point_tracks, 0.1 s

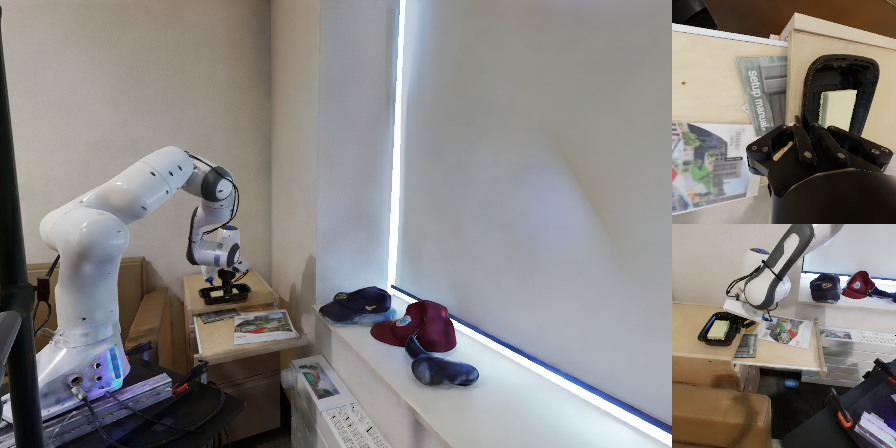R -483 325 1446, -17 90 41, -42 -44 80, 10. Camera 543, 2 -99 -13
0: (227.0, 275.1, 1.397)
1: (226.7, 300.0, 1.434)
2: (225.6, 295.7, 1.458)

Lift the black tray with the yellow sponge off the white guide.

0: (227.4, 276.3, 1.400)
1: (227.0, 300.4, 1.442)
2: (226.3, 297.5, 1.458)
